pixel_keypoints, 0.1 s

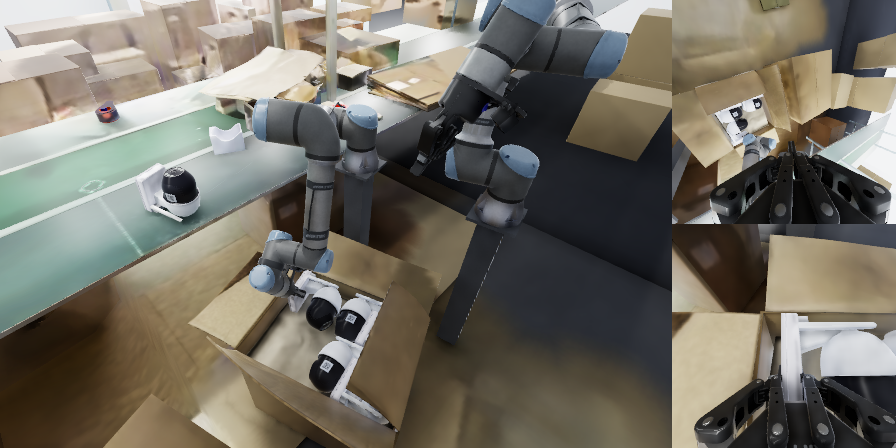R -150 259 1310, 24 32 92, 90 27 -33, 25. L 155 -104 651, -50 79 35, -55 2 -84, 0. Camera 756, 0 -75 -66

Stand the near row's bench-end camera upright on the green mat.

R448588485458594483463597489 L620332500
